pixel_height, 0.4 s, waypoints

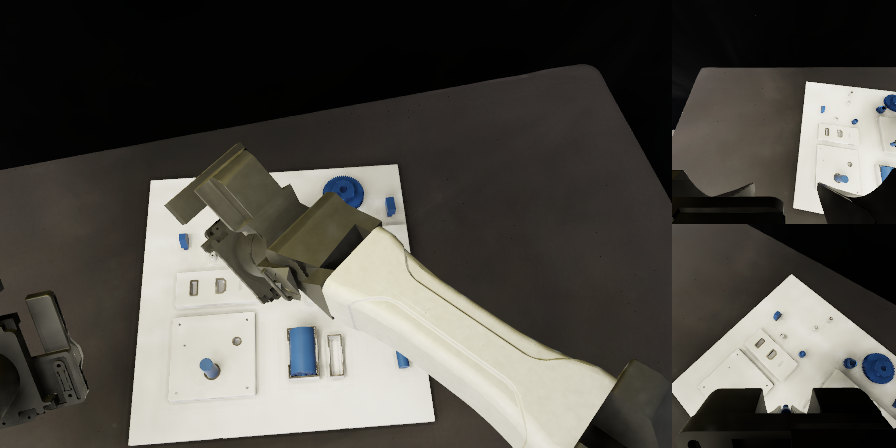R -86 624 244, -41 83 37, 67 0 74, 10. L -291 544 121, -18 70 69, 97 1 24, 74. Camera 754, 0 89 45, 100 1 0

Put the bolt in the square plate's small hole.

R233313104495486493490 L036367209500500500500
